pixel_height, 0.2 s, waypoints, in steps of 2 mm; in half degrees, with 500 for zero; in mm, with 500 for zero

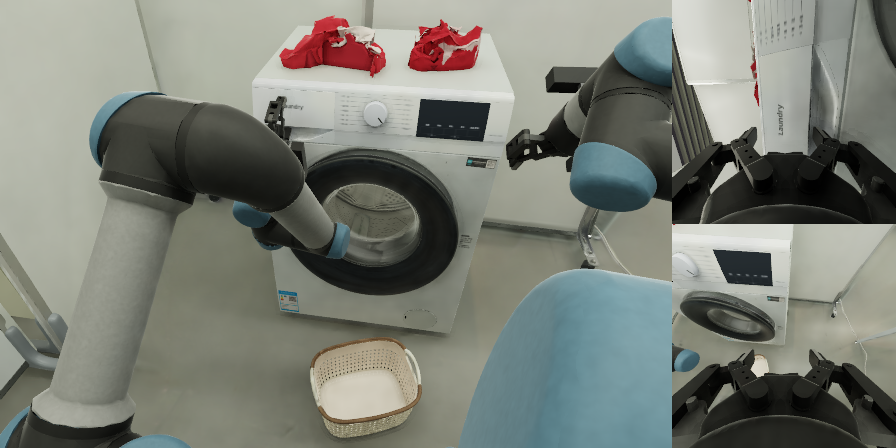R 349 369 604, 5 82 57, 100 0 -8, 85. L -121 425 916, 16 -26 95, 4 97 26, 85. Camera 1218, 0 64 77, 100 0 0

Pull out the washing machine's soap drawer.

R542165424500500500501 L285111401499501500501
